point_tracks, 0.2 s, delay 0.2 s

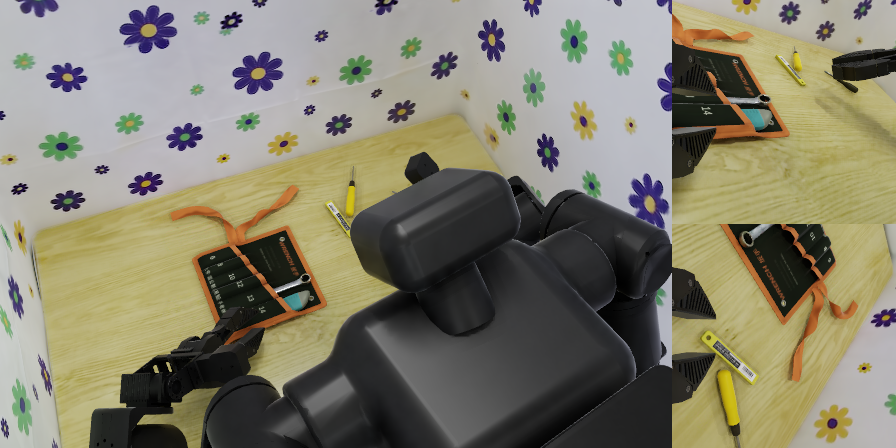R 72 -4 1283, -70 17 69, 34 -77 54, 30. L -148 176 1167, 42 -30 86, 28 94 19, 28. Camera 1108, 0 -59 -81
0: (421.9, 210.9, 1.200)
1: (368.9, 232.2, 1.269)
2: (376.9, 212.4, 1.296)
10: (213.2, 355.2, 1.064)
11: (256.4, 335.8, 1.171)
12: (248.2, 311.0, 1.162)

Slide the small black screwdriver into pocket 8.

0: (475.6, 195.7, 1.242)
1: (421.7, 209.5, 1.320)
2: (433.2, 192.6, 1.346)
10: (213.3, 355.1, 1.064)
11: (256.6, 336.2, 1.171)
12: (248.2, 310.6, 1.162)
